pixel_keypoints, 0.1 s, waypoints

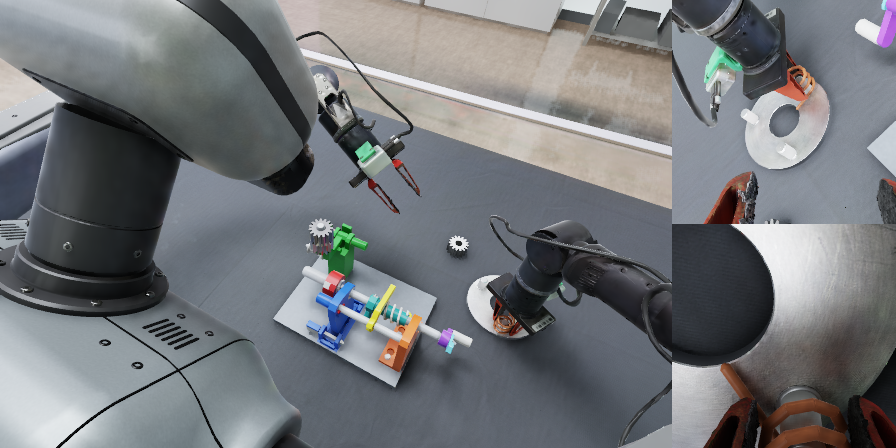R 308 181 724, 0 66 75, 48 66 -58, 30. L 117 -44 676, 63 78 -1, -77 62 18, 40. Camera 696, 0 -66 -76

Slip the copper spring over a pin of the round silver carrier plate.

R691596499659634498676662502 L524380499555477499581447500
